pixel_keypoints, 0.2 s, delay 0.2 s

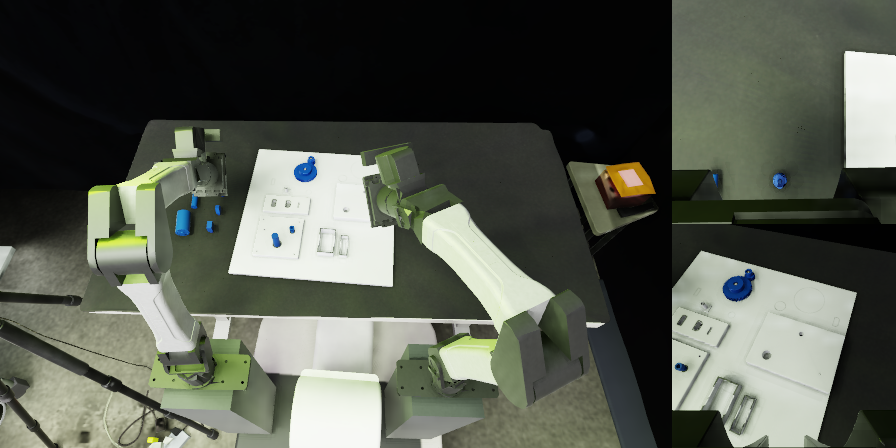R 93 -18 860, -20 -16 97, 96 -22 17, 29. L -298 -79 1033, 0 -10 100, 100 -2 0, 28. Camera 878, -1 -52 -85

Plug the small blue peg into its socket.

R588502495560491501580489496 L368455500392453500375454500
